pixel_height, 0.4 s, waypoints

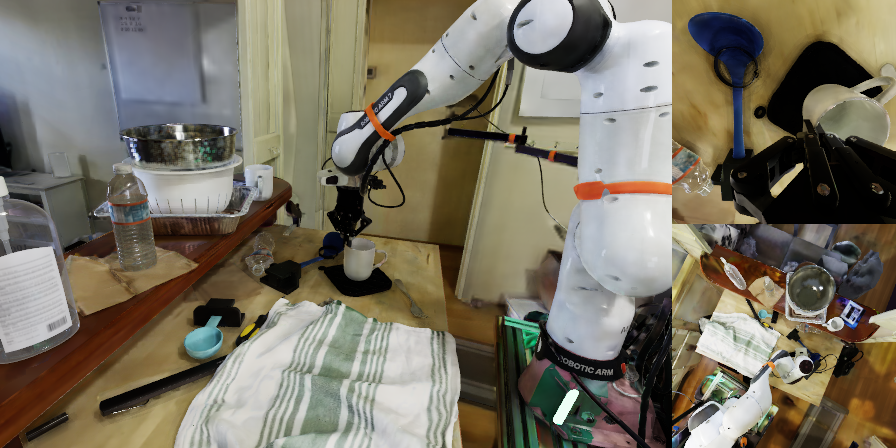R 51 407 889, 0 100 0, 85 0 -53, 6. Camera 507, 2 37 93, 100 -5 0

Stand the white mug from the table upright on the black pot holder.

R348243102500500500495
